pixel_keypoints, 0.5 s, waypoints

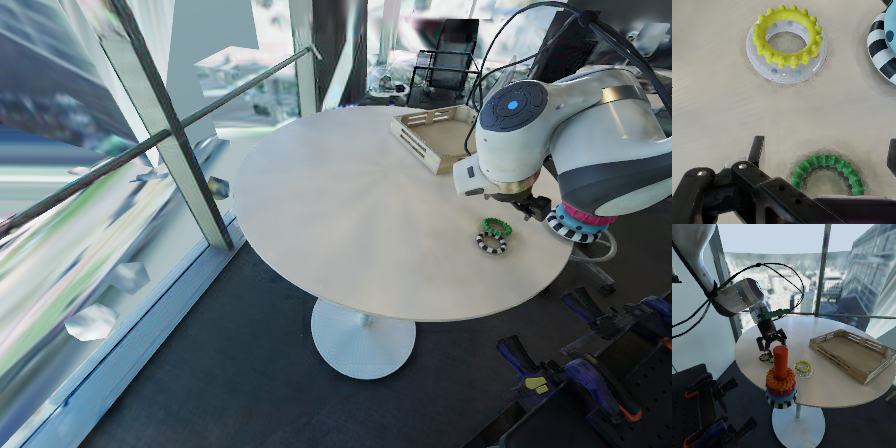R 390 -41 608, 51 30 81, 61 54 -58, 88. Camera 461, 1 -69 -72

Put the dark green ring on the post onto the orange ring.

R680452448646466463696499479
